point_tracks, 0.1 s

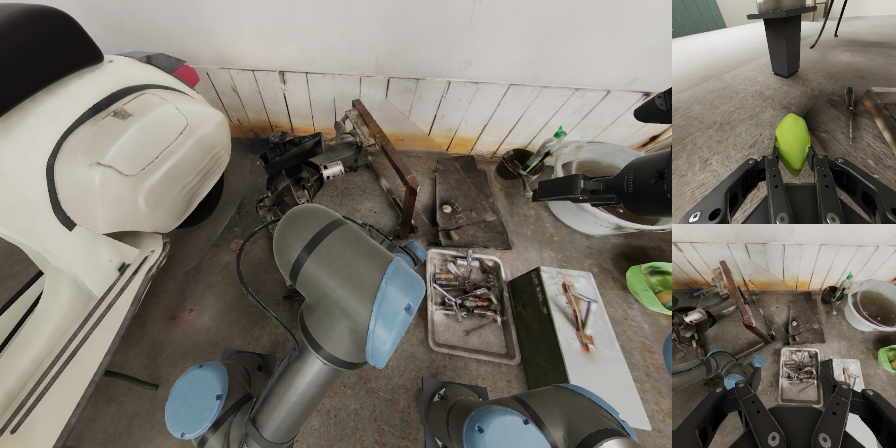R 381 -43 388, 10 1 100, 99 9 -10, 87. L 75 309 839, -60 72 34, -54 -68 50, 42. Camera 953, -5 -50 -86
0: (654.3, 185.8, 0.268)
1: (529.0, 195.9, 0.393)
2: (598.5, 201.2, 0.382)
10: (378.8, 288.3, 0.799)
11: (351.9, 301.9, 0.855)
12: (361.9, 316.7, 0.824)

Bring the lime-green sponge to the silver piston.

10: (379.3, 286.5, 0.788)
11: (356.4, 302.0, 0.850)
12: (358.9, 307.6, 0.837)
